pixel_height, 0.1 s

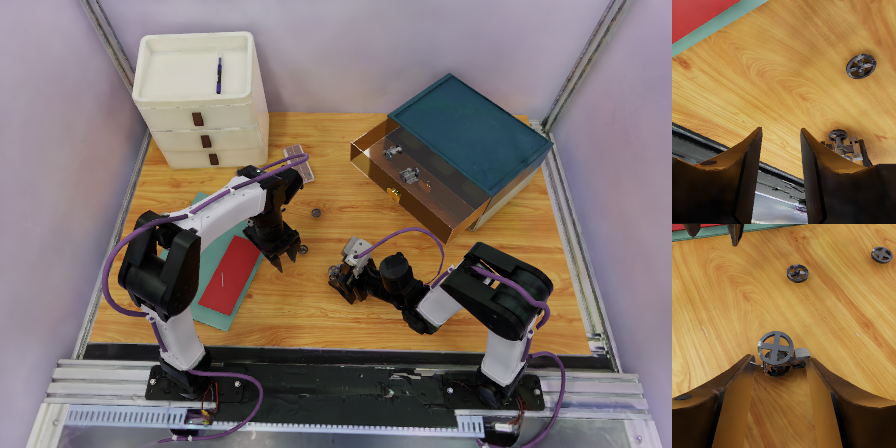R -4 927 408, -81 31 50, 52 -2 86, 45. L -127 888 425, -4 100 -3, 73 5 68, 30. Camera 957, -1 86 51, 100 1 0

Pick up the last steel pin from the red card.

R344272065503501504494 L263260080503523500494
